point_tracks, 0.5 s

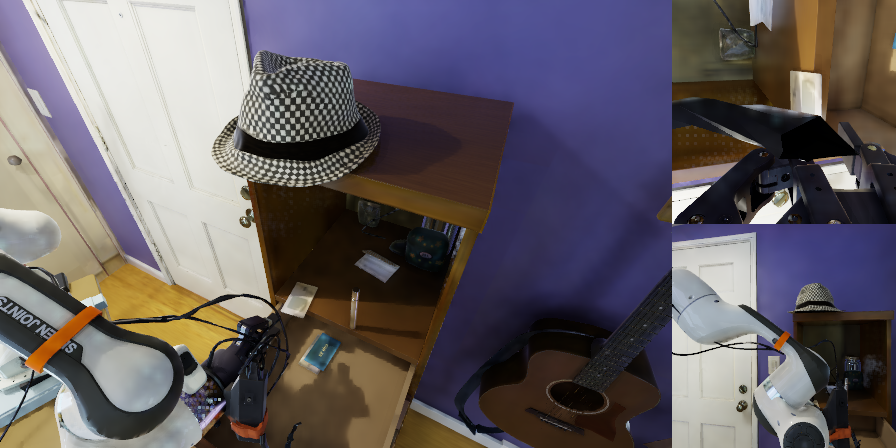R -127 205 627, 44 -32 84, -12 90 42, 29. Camera 202, 1 -77 -64
0: (229.6, 368.0, 0.527)
1: (273.4, 316.1, 0.617)
2: (272.5, 334.8, 0.637)

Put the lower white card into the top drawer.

0: (234.6, 363.0, 0.522)
1: (277.4, 310.3, 0.611)
2: (276.4, 328.9, 0.633)
